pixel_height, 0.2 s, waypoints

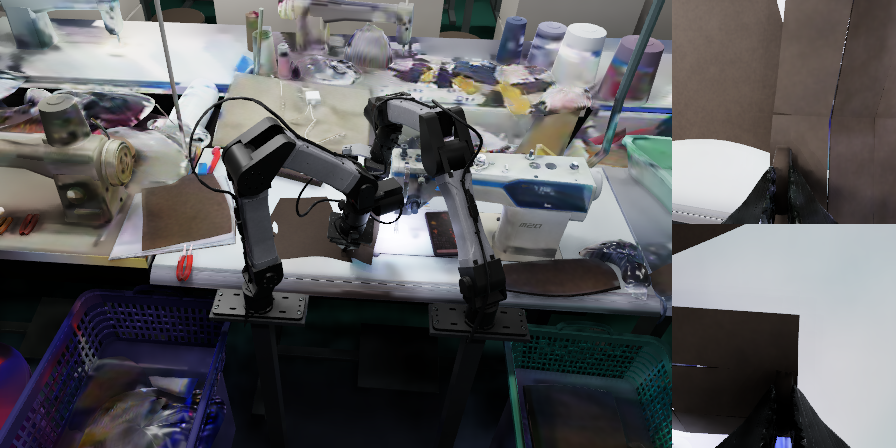R 92 926 1178, -25 97 -3, 9 5 99, 9. L 23 932 953, -14 94 32, 98 17 -6, 8. Camera 986, 0 67 74, 100 0 0

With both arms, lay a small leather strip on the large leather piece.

R364183050500493520491 L345244039518497497492
